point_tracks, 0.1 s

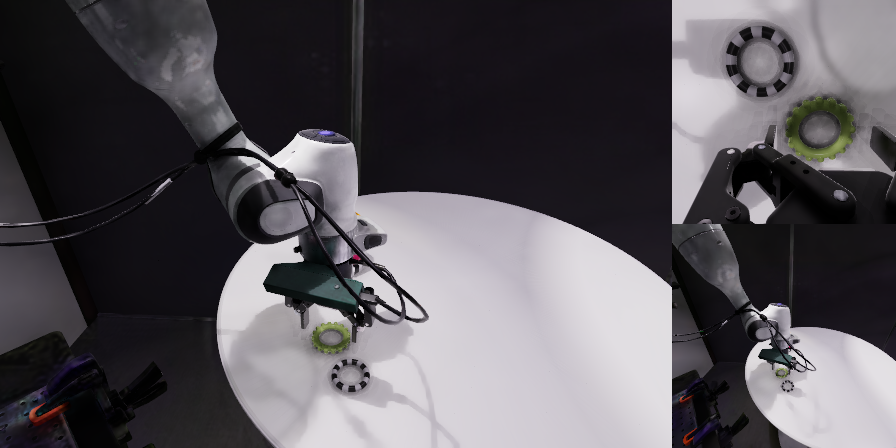R -10 186 674, 1 88 48, -94 -16 31, 88. Camera 509, -1 -87 -49
0: (328.8, 275.7, 0.616)
1: (360.3, 340.9, 0.657)
2: (301.5, 325.4, 0.690)

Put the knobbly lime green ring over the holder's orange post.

0: (329.3, 279.4, 0.619)
1: (360.7, 343.8, 0.661)
2: (302.2, 328.3, 0.694)
